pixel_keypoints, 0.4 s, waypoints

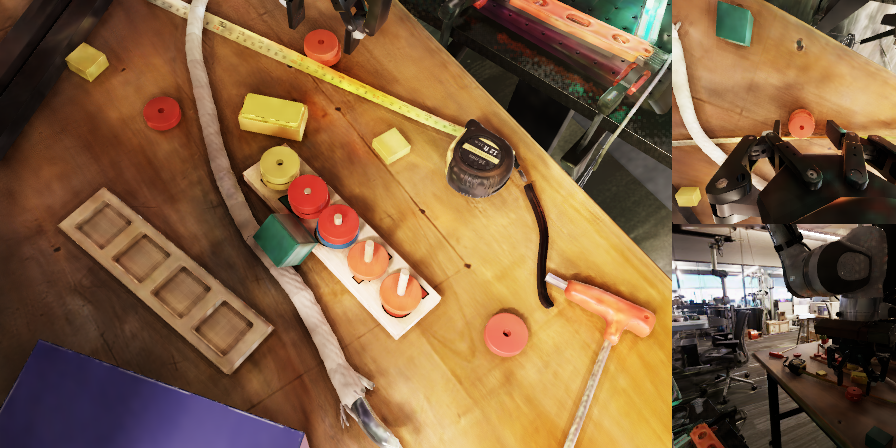R -12 -200 669, 0 45 89, 84 48 -24, 59. Camera 537, 1 -45 -89

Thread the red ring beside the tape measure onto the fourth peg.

R483110507456203505516248507
